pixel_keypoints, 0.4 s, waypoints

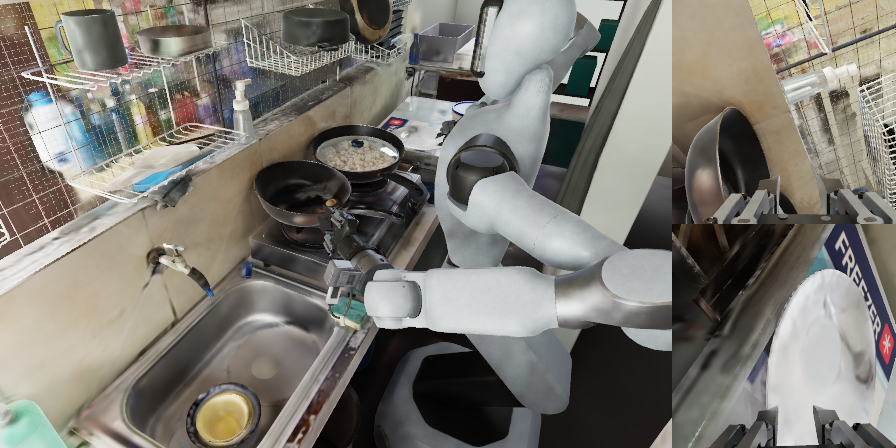R 415 -337 1729, -25 6 97, -18 -98 1, 28. L -28 -25 933, -42 -52 74, 32 -85 -42, 30. Camera 998, 0 -82 -57

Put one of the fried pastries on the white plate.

R617357489604382488601361490 L511528500491467499484500501
